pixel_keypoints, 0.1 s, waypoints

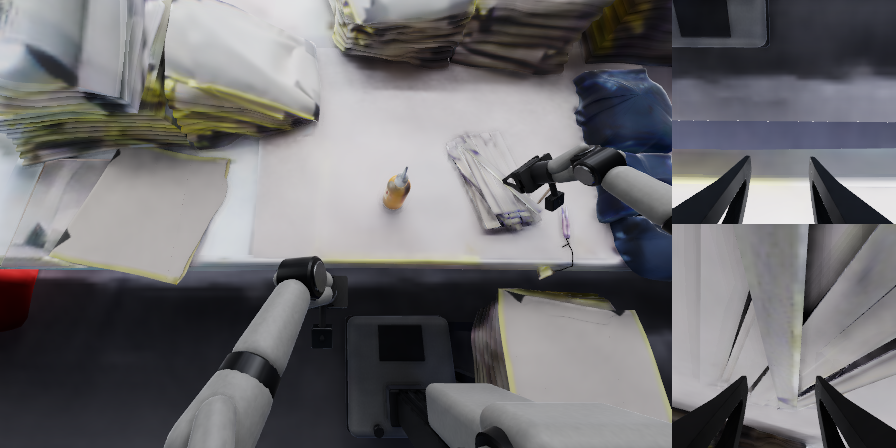R 522 -139 788, -14 -7 99, -83 56 -8, 47. L -26 173 644, 0 36 93, -100 -1 0, 40. Camera 754, 0 -35 -94

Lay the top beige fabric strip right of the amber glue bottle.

R712424505685420504665440504 L487597500476607500504607501
